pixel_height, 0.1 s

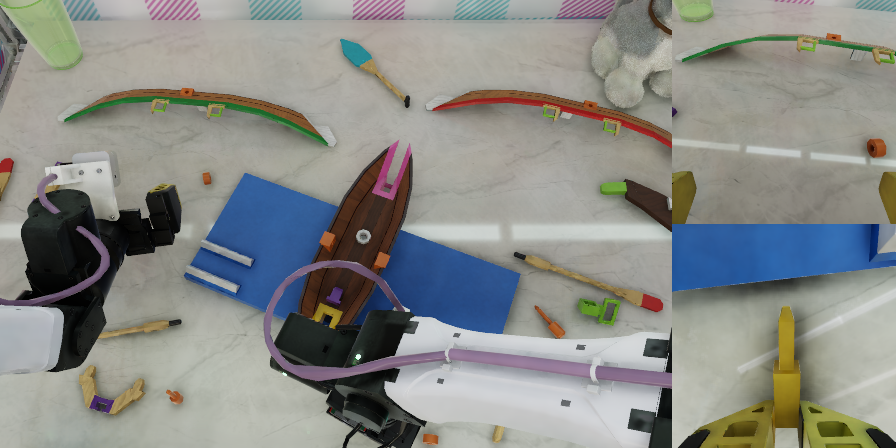R 28 698 114, 1 100 1, 87 0 -48, 10. L -288 638 376, -5 45 89, 100 -4 7, 93. Camera 714, -2 89 46, 100 2 0

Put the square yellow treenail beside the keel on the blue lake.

R374414013500500500490 L124196076
